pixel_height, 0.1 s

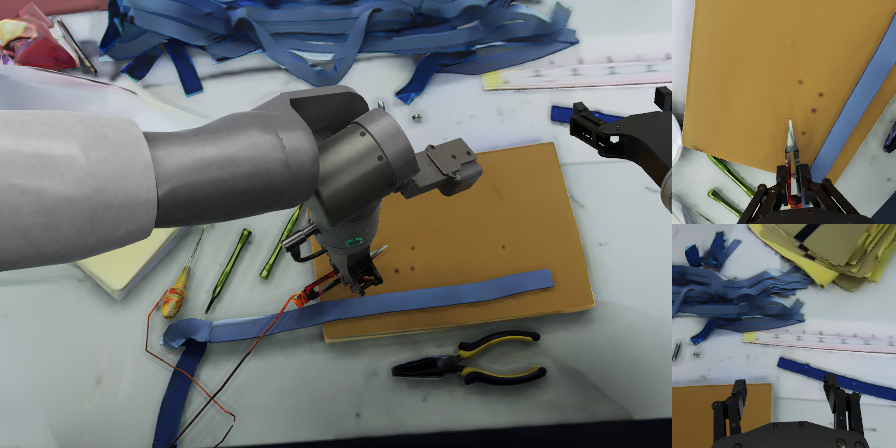R 265 691 368, -13 60 79, 98 -2 18, 72. L 9 806 246, 0 100 0, 55 0 -84, 13. Camera 856, 0 94 34, 100 0 0

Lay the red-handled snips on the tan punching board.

L350274036499500500488
